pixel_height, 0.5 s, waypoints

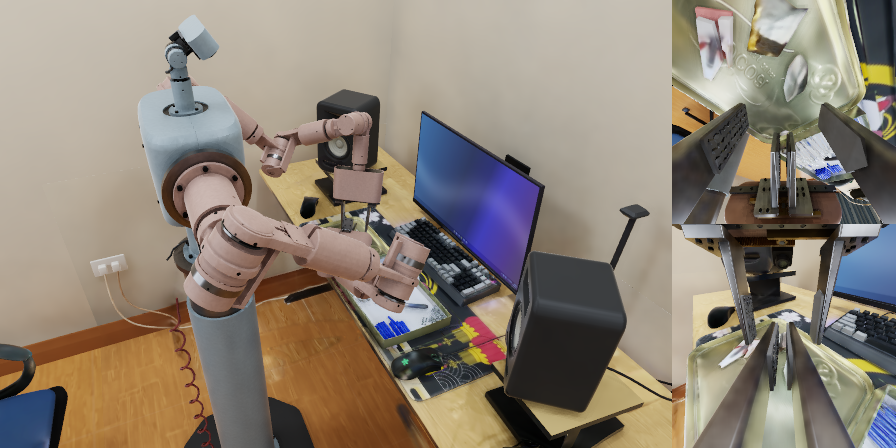R 52 851 1222, 22 26 94, 97 1 -23, 6. L 59 861 1251, -6 97 -26, 98 0 -22, 68. Camera 953, 0 56 83, 100 0 0

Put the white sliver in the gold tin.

R353228102500500500498 L355226092499501499460
